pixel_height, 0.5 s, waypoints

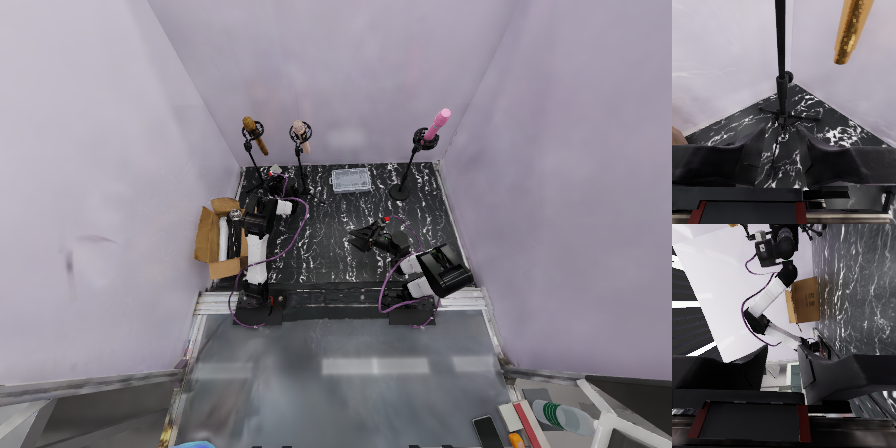R 50 808 411, -87 1 49, -7 98 -16, 50. L -350 865 740, -80 0 60, 60 1 80, 50. Camera 977, -2 87 50, 100 2 0

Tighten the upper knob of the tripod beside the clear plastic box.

done
